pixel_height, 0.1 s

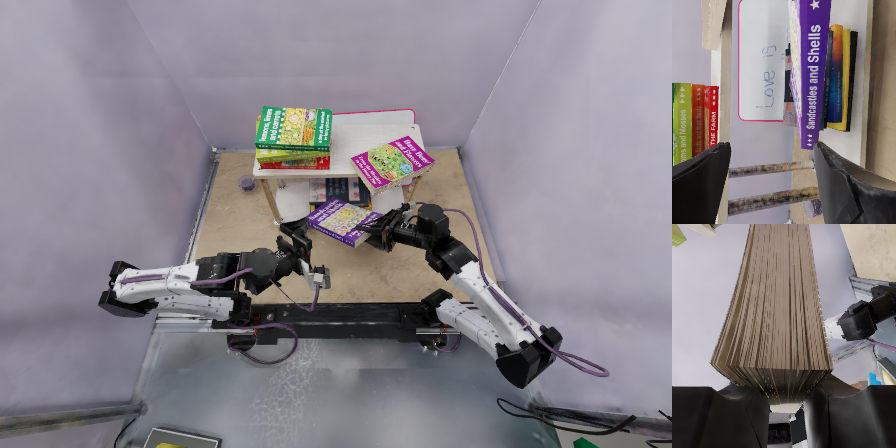R 62 658 349, -86 29 42, 9 90 -43, 20. L -76 618 323, 69 26 67, 4 91 -40, 64. Camera 952, -1 87 49, 100 1 0

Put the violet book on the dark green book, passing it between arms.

R361226321510501507480 L312233335506497501501
